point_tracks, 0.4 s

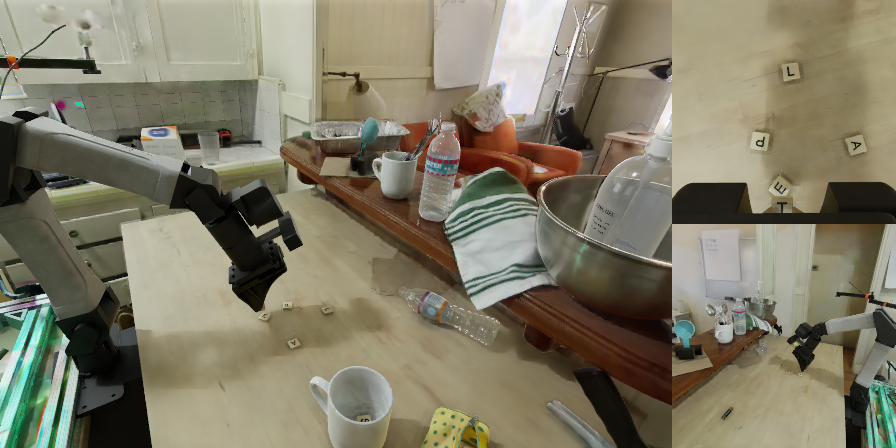R -156 153 657, 38 76 53, 27 46 -85, 15. Camera 488, 3 -88 -47
0: (220.5, 259.6, 0.593)
1: (254.8, 297.5, 0.672)
2: (256.0, 309.3, 0.642)

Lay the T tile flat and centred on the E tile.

0: (224.8, 263.1, 0.600)
1: (258.4, 301.2, 0.676)
2: (259.5, 310.9, 0.652)
